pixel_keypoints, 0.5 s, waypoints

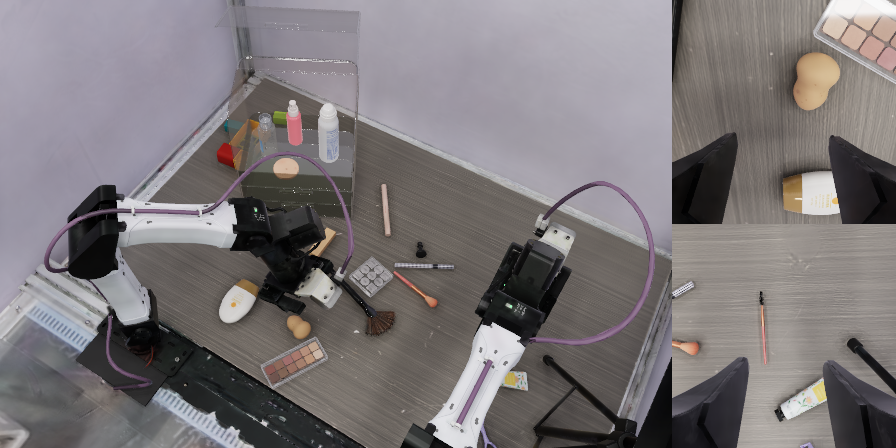R 328 114 1105, 41 -20 89, 85 44 -29, 51. L -77 139 1235, 37 65 66, -54 73 -42, 62. Camera 1215, 0 -54 -84

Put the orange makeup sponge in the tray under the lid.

R676630500666582501706613499 L439566507447648505475610502
